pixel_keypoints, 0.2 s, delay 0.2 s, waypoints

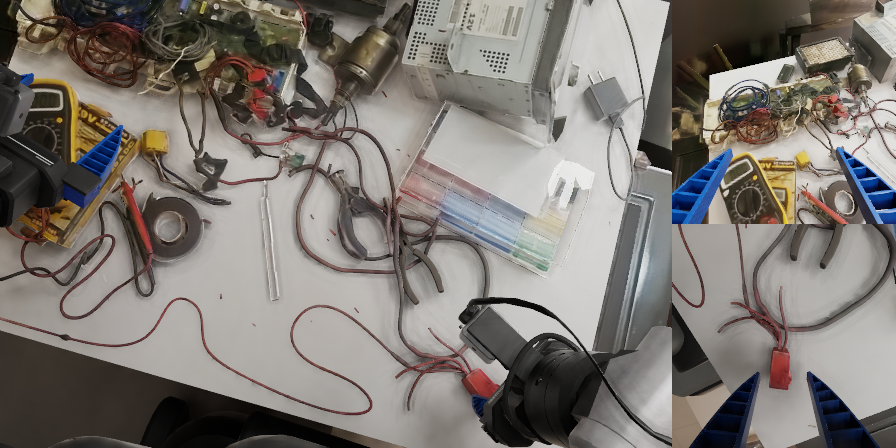R 179 179 928, -23 9 97, 70 -67 23, 47. L -267 -112 835, 40 -59 71, 86 50 -7, 102. Camera 1000, 0 -16 -99

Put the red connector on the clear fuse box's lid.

R701758521634770519670712518
